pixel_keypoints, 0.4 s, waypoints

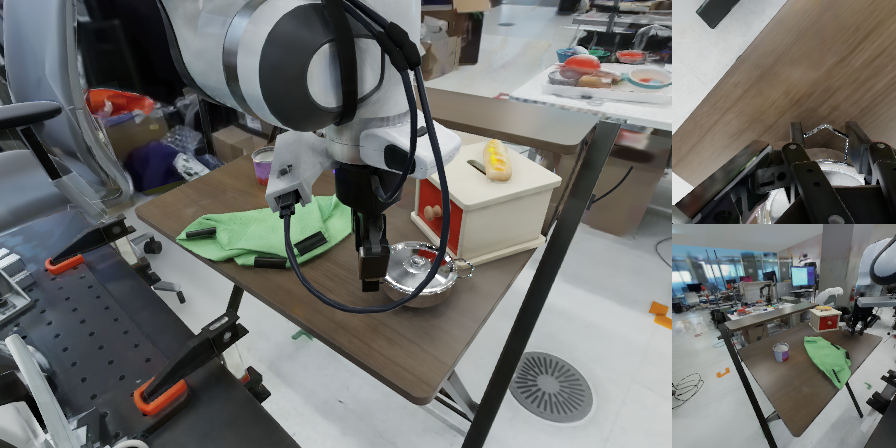R 41 62 511, 4 82 57, -6 -57 82, 36. Camera 393, -6 -81 -58

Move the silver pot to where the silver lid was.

R543472511544598541542582483
